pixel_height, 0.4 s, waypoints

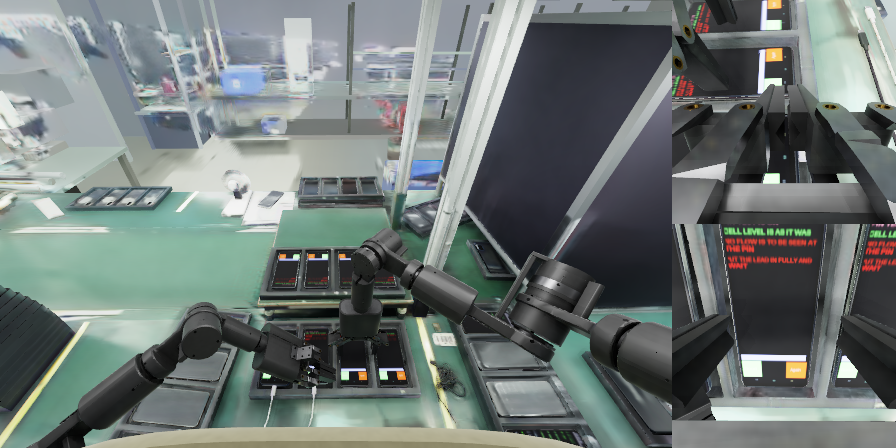R 58 717 373, 0 100 0, 100 0 2, 76. L -16 698 305, 70 71 1, -1 2 -100, 3. Base. Camera 753, 0 61 80, 100 0 0

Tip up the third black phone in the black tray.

R357351036500500500502 L345381050503504498502 B500500498
